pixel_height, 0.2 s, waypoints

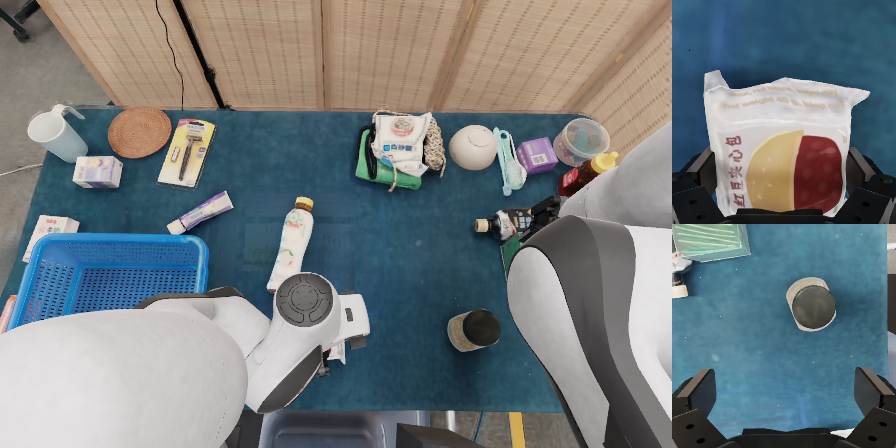R 262 506 130, 1 100 0, -11 1 -99, 85. L -36 787 61, 0 100 -7, 19 -7 -98, 75. Camera 830, 0 93 37, 100 0 0

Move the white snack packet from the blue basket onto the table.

L318340024501498499499
